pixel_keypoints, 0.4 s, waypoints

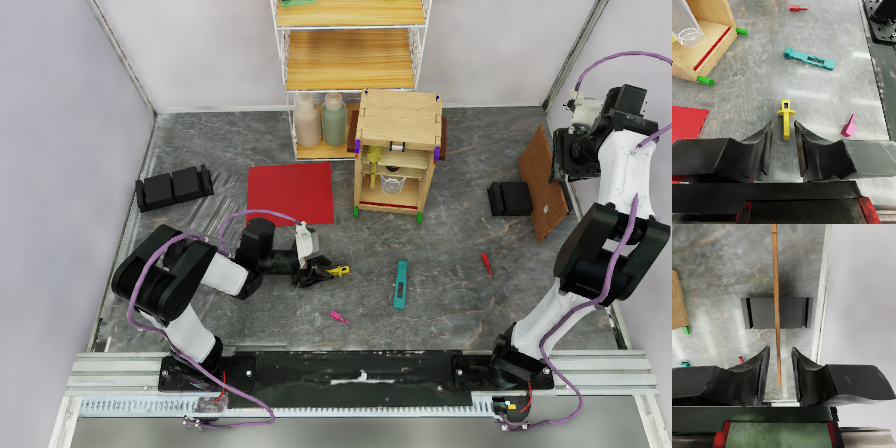R 488 -106 958, 3 0 100, 100 -2 -3, 34. L -17 102 1011, 94 1 33, 17 84 -52, 31. Camera 955, -3 -50 -87

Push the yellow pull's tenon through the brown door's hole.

R746421535705432530729433531 L444573507497587506493553508
